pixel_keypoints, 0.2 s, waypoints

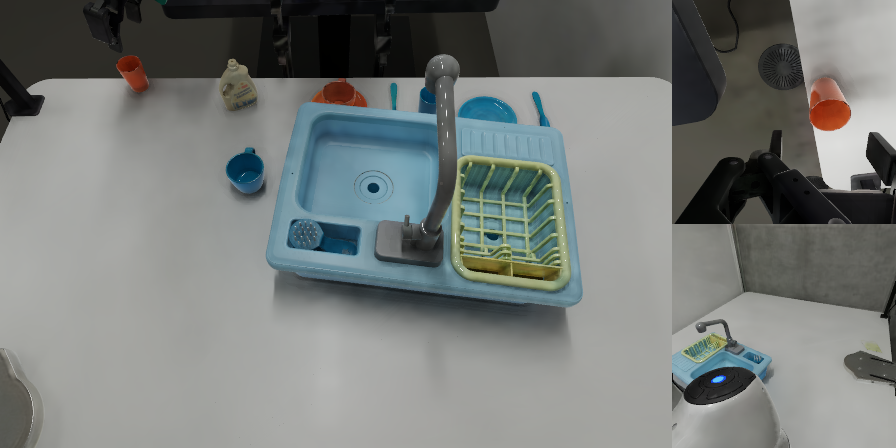R -343 -313 701, -28 36 89, -22 88 -42, 68. Camera 590, 0 -46 -89

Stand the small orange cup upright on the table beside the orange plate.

R273140513295206508272256509
